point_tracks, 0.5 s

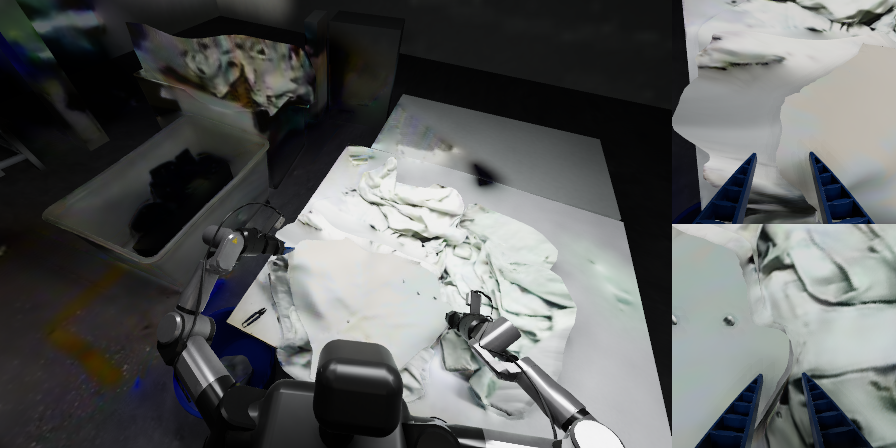R 433 340 1033, 6 9 99, 97 21 -7, 37. L -183 83 1075, 54 9 83, 76 36 -54, 49. Camera 1099, 3 -63 -77
0: (469.3, 327.0, 0.914)
1: (447.8, 316.2, 1.036)
2: (463.7, 320.0, 1.031)
10: (263.3, 245.0, 0.975)
11: (293.6, 249.9, 1.057)
12: (281.4, 242.5, 1.094)

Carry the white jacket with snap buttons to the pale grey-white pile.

0: (464.5, 325.3, 0.946)
1: (444.3, 315.2, 1.067)
2: (459.5, 318.7, 1.063)
10: (270.3, 245.4, 1.002)
11: (299.3, 250.1, 1.084)
12: (287.4, 242.9, 1.120)
